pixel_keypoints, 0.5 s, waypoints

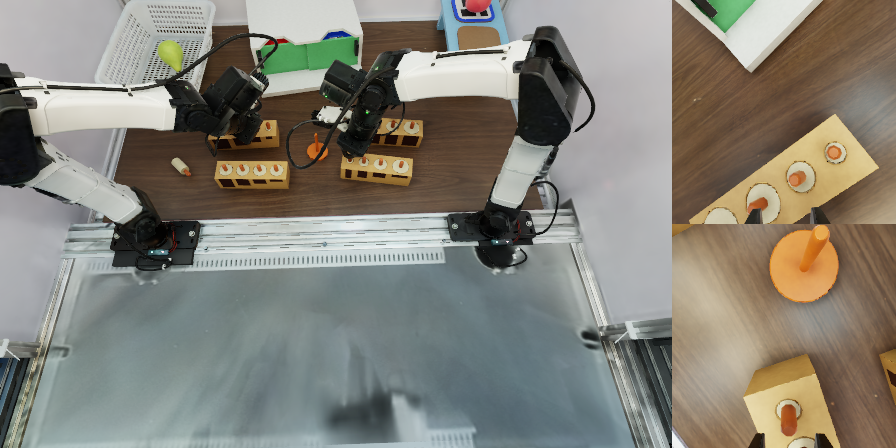R 36 -176 784, -19 30 94, 45 -82 35, 23. L -213 -255 794, 7 -33 94, 83 54 13, 23. Camera 746, 0 -39 -92

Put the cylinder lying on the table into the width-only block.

R530338474511395476520371479 L376348479400368489389339484
